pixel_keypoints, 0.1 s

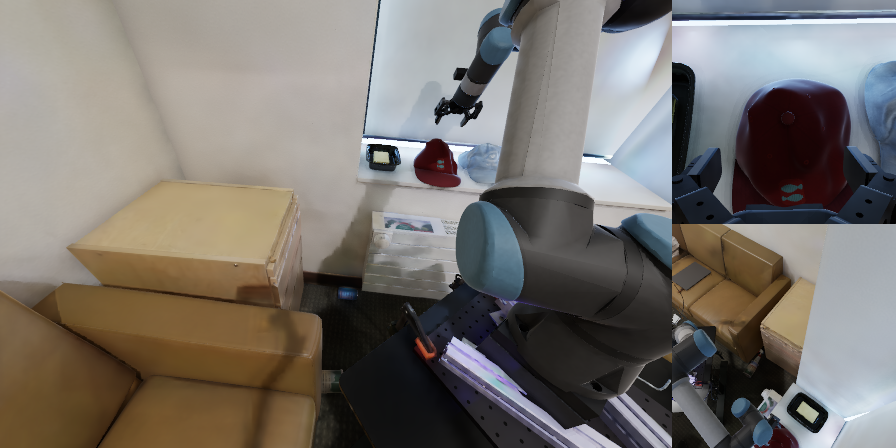R 429 -381 876, 1 32 95, 99 12 -5, 85. Camera 500, 5 -77 -64

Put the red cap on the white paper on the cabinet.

R631306501601345502629348501
